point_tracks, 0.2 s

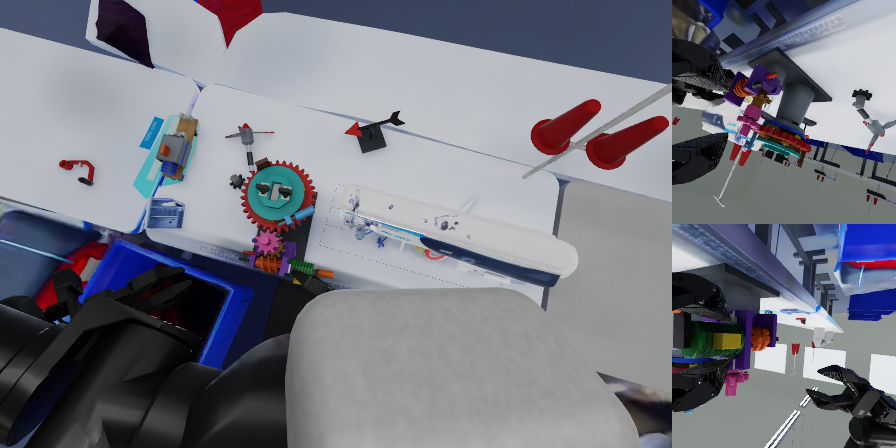R -90 114 761, -85 -52 8, -1 -13 -99, 46. L -312 110 668, 81 -42 40, 8 -61 -79, 48. Camera 863, 0 -20 -98
0: (341.1, 300.6, 0.752)
1: (299.0, 272.6, 0.793)
2: (295.3, 273.3, 0.728)
10: (120.5, 308.5, 0.619)
11: (178.6, 269.3, 0.641)
12: (188.4, 285.2, 0.694)

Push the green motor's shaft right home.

0: (345.4, 303.5, 0.751)
1: (303.0, 275.3, 0.792)
2: (299.7, 276.2, 0.727)
10: (120.5, 308.4, 0.619)
11: (178.6, 269.2, 0.641)
12: (188.5, 285.2, 0.695)
